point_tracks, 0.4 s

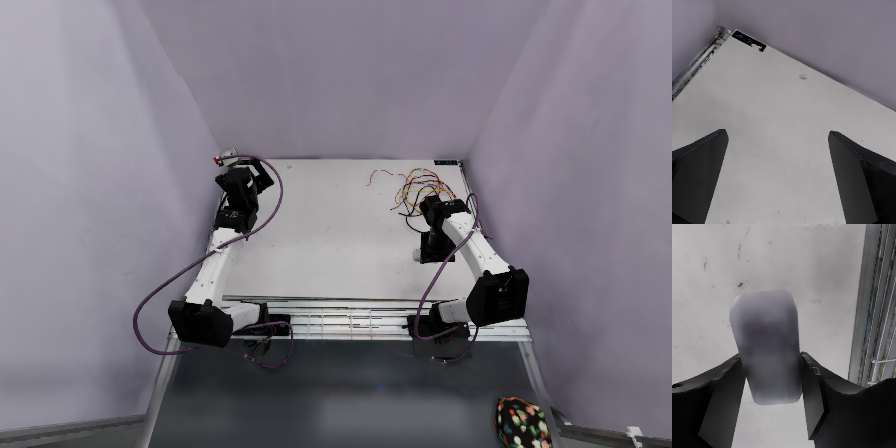R 301 108 906, 21 57 79, -19 82 -54, 42. L -274 -150 863, -27 -67 69, 90 -44 -7, 84. Camera 966, -3 -53 -85
0: (426.8, 236.8, 0.811)
1: (424.9, 247.7, 0.923)
2: (424.8, 264.0, 0.889)
10: (253.5, 200.1, 0.780)
11: (265.4, 170.2, 0.859)
12: (237.2, 184.7, 0.867)

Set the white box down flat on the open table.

0: (387.1, 230.9, 0.842)
1: (385.5, 241.6, 0.955)
2: (390.8, 249.3, 0.938)
10: (253.4, 200.1, 0.780)
11: (265.4, 170.1, 0.859)
12: (237.2, 184.6, 0.866)
